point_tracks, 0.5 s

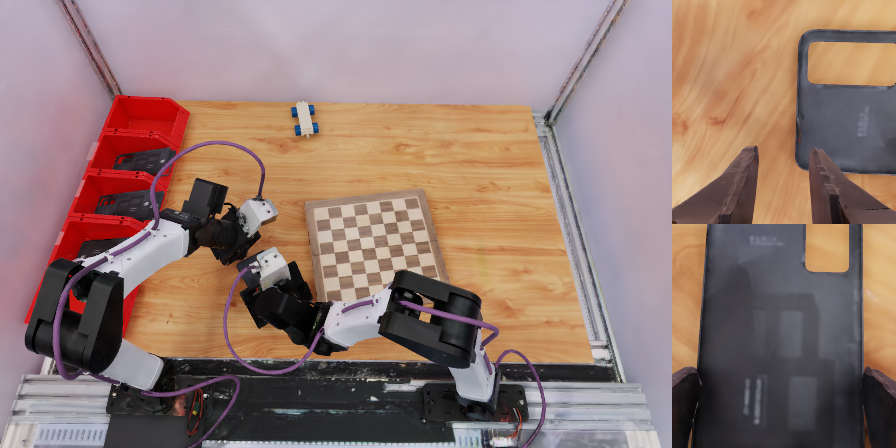R -138 148 1031, -48 -38 79, 84 -47 27, 76. L -208 56 1044, 41 12 90, 54 77 -35, 23. Camera 992, 1 -49 -87
0: (294.7, 323.2, 0.936)
1: (252.3, 304.2, 1.018)
2: (291.1, 281.4, 1.044)
10: (204.5, 244.8, 0.936)
11: (245.4, 257.4, 1.037)
12: (236.2, 241.8, 1.052)

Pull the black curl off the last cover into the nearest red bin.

0: (300.2, 327.9, 0.951)
1: (262.3, 310.0, 1.041)
2: (297.2, 288.2, 1.061)
10: (206.1, 245.9, 0.943)
11: (247.2, 259.7, 1.041)
12: (238.4, 244.4, 1.058)
